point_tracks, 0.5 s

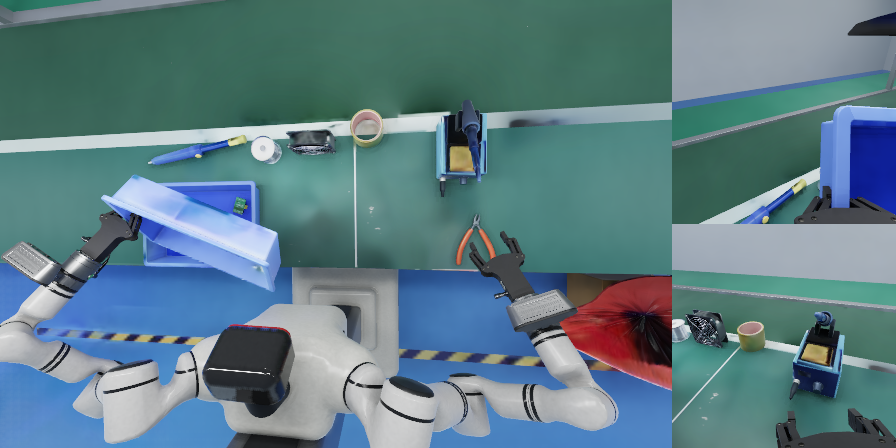R 341 43 709, -20 -76 62, 92 -37 -15, 62. L -448 -37 722, 52 -78 35, 85 50 -14, 5. Camera 933, -16 3 -99
0: (519.4, 291.6, 0.635)
1: (471.2, 250.1, 0.715)
2: (507.8, 236.9, 0.703)
10: (96.3, 250.4, 0.680)
11: (142.1, 210.3, 0.720)
12: (133.5, 204.7, 0.723)

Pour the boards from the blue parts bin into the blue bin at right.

10: (117.8, 228.6, 0.684)
11: (167.8, 197.1, 0.743)
12: (162.1, 193.1, 0.749)
